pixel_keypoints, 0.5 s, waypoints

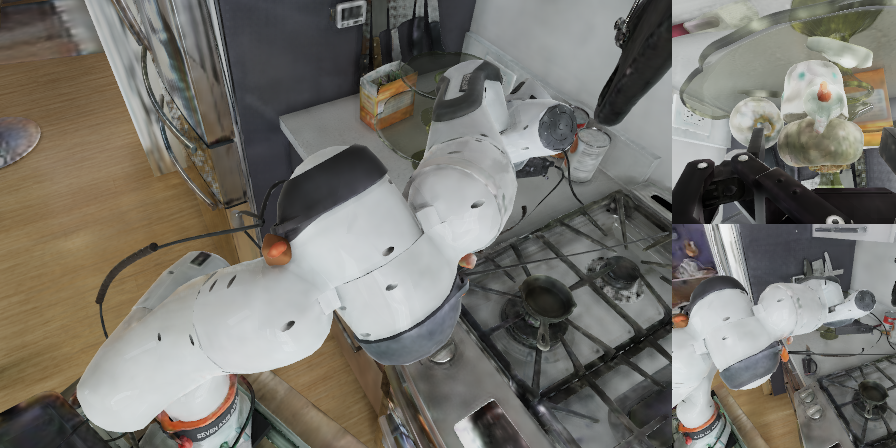R 292 -216 1005, -10 -21 97, -99 9 -9, 82. Camera 779, 0 -66 -75

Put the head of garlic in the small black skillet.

R656353501656350501609355500
